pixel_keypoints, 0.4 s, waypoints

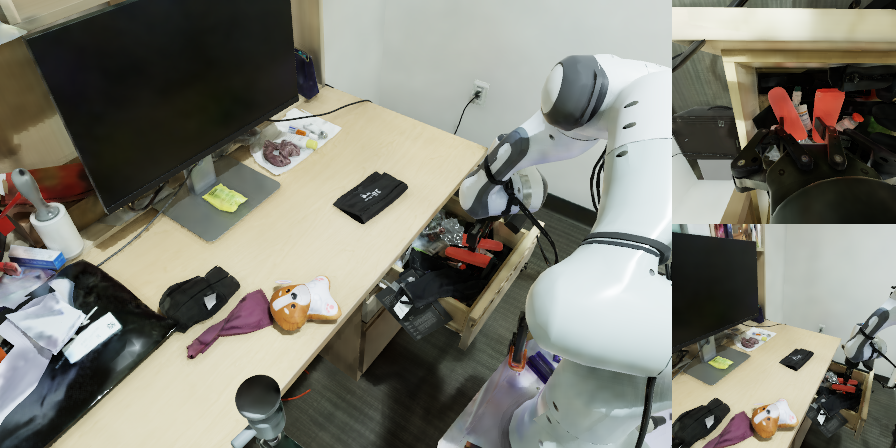R 380 48 1323, -2 68 73, -63 56 -54, 57. Camera 830, 0 -70 -72

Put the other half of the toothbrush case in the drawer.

R653468473648505474636528476
